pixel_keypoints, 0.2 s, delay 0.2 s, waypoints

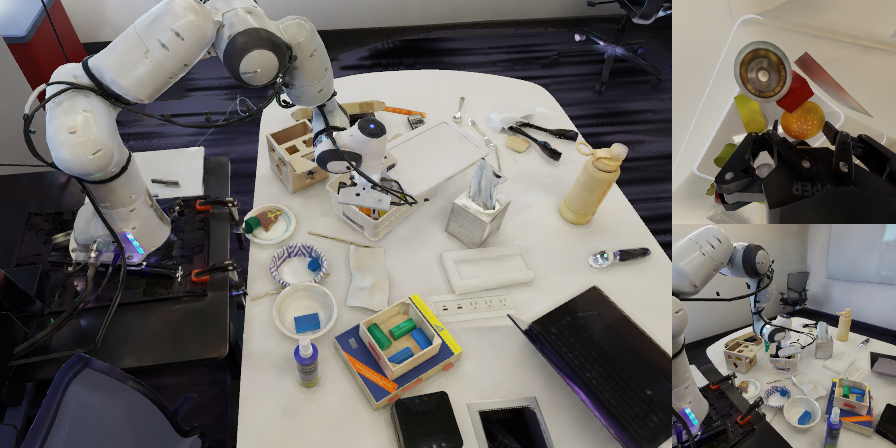R 73 -43 1424, -3 55 83, -99 -16 7, 76. Camera 1087, 0 -63 -78

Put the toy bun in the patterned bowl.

R526442500537483500508477499
